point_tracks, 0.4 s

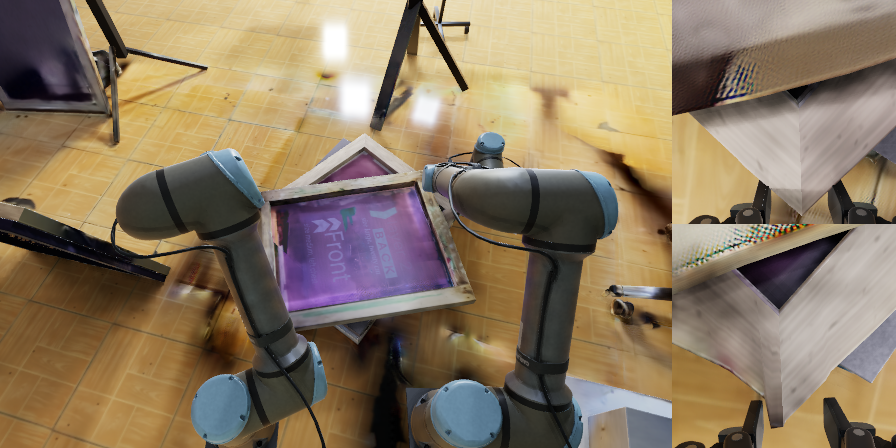R 437 -53 1372, 2 54 84, 6 -84 54, 42. L -338 -3 1363, 2 54 84, -6 84 -54, 42. Camera 1224, -2 -53 -85
0: (474.7, 186.5, 1.270)
1: (466.3, 216.0, 1.355)
2: (464.3, 200.9, 1.388)
10: (226.3, 202.0, 1.262)
11: (233.5, 230.8, 1.347)
12: (237.1, 215.4, 1.380)

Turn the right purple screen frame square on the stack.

0: (472.6, 181.8, 1.280)
1: (464.8, 211.4, 1.365)
2: (462.0, 196.5, 1.398)
10: (225.7, 207.8, 1.248)
11: (233.3, 236.6, 1.332)
12: (236.1, 220.7, 1.366)
